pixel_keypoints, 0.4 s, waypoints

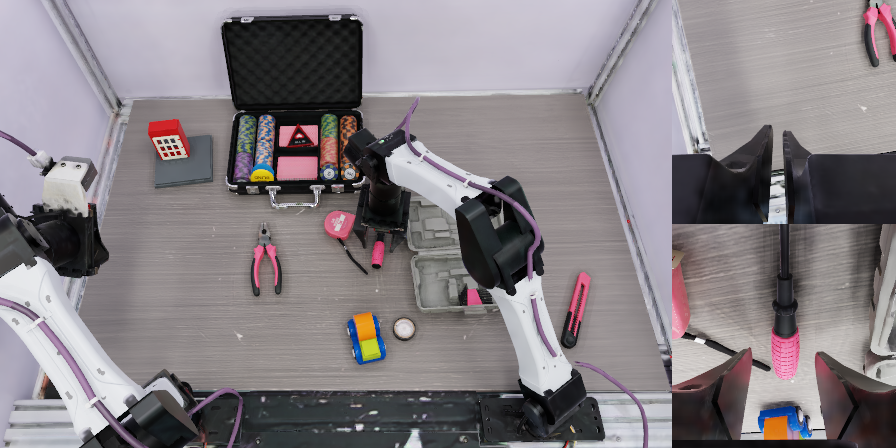R 86 37 1058, 2 50 87, 98 14 -10, 47. L -354 39 790, 13 -20 97, 99 12 -11, 10. Camera 971, -2 -49 -87

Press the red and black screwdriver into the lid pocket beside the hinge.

R545488519536533514550536518 L212574500272541500256537500
